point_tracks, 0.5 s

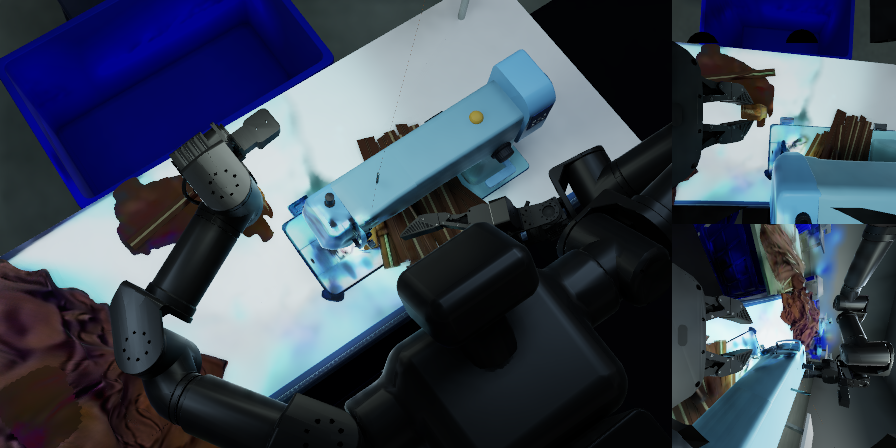R 131 50 1467, -90 27 35, -16 -94 32, 54. L -163 -45 1501, 8 27 96, 61 75 -26, 31. Camera 1531, 0 -33 -95
0: (474.9, 234.0, 1.425)
1: (414.0, 271.9, 1.456)
2: (406.2, 232.6, 1.479)
10: (232.4, 178.0, 1.385)
11: (253.9, 209.7, 1.494)
12: (237.5, 188.7, 1.507)

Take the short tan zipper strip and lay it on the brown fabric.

0: (508.8, 218.5, 1.440)
1: (447.5, 253.7, 1.482)
2: (442.3, 214.6, 1.506)
10: (217.4, 148.2, 1.431)
11: (238.0, 177.7, 1.541)
12: (223.6, 163.4, 1.551)
